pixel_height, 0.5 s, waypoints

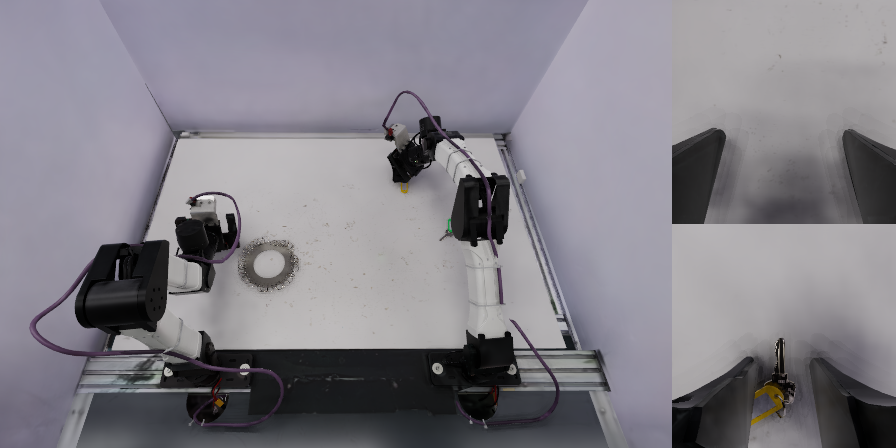R 199 833 692, -50 78 39, 62 0 79, 38. L -340 816 473, -13 43 90, 99 5 12, 85. Camera 851, 0 86 52, 100 0 0

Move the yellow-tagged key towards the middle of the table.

R399173018501500501499 L217230036
